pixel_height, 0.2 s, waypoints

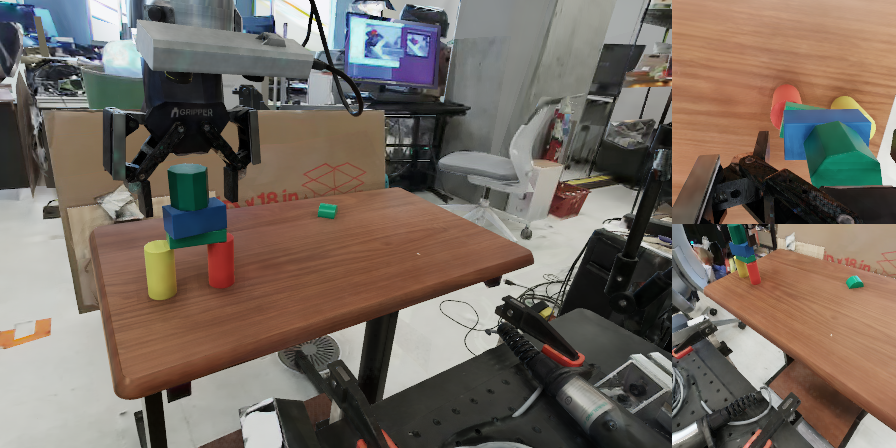R -141 171 404, 0 100 0, -76 0 -65, 84. Camera 273, 4 40 92, 100 -9 0

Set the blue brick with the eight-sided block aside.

R196210100501500500500
